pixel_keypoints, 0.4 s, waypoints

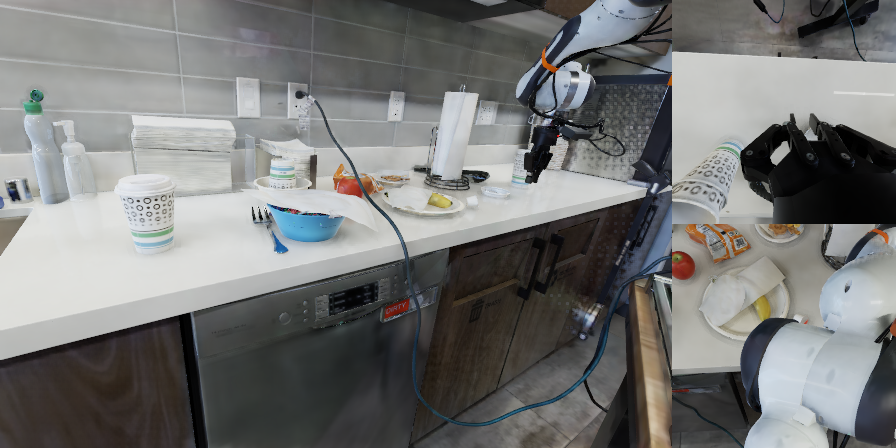R 651 -149 1076, -8 93 37, -83 14 -54, 31. Camera 273, 7 -93 -36

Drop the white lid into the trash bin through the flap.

R679375536674428529666428539
